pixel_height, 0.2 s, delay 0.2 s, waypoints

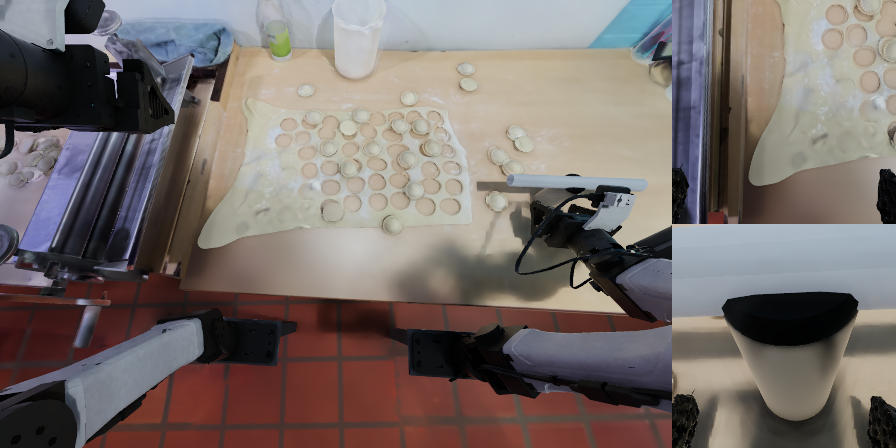R 448 518 217, 1 50 87, 99 9 -7, 83. L -255 242 230, 3 88 47, 100 -1 -5, 94. Camera 553, -2 94 34, 100 3 0

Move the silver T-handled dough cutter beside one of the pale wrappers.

R578224080497507506501 L128113310
